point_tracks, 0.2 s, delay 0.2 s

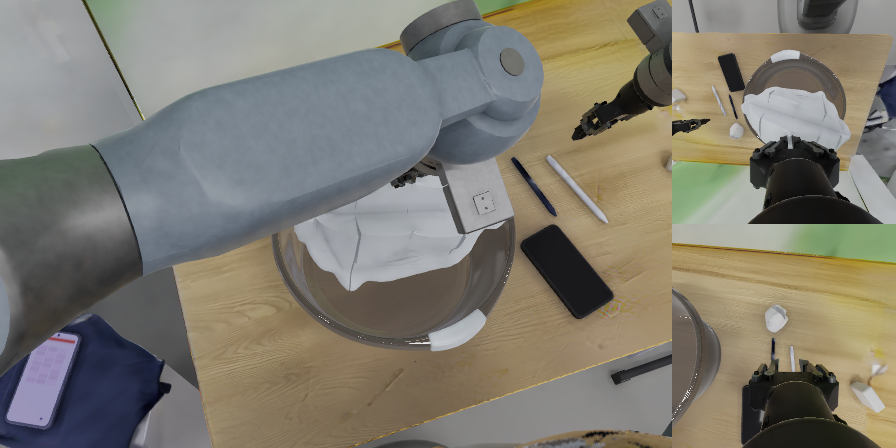R 409 -151 946, -11 21 97, 89 -41 19, 39. L 92 -59 696, 0 10 100, -94 33 -3, 10. Camera 948, 0 -42 -91
0: (630.9, 101.1, 0.830)
1: (571.5, 138.7, 0.940)
2: (600.7, 125.1, 0.952)
10: (428.0, 152.5, 0.577)
11: (400.6, 178.7, 0.696)
12: (424.1, 170.4, 0.697)

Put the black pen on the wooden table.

0: (630.9, 101.7, 0.829)
1: (571.4, 139.4, 0.940)
2: (600.9, 125.5, 0.951)
10: (422.1, 179.6, 0.627)
11: (401.7, 197.8, 0.746)
12: (416.3, 192.7, 0.747)
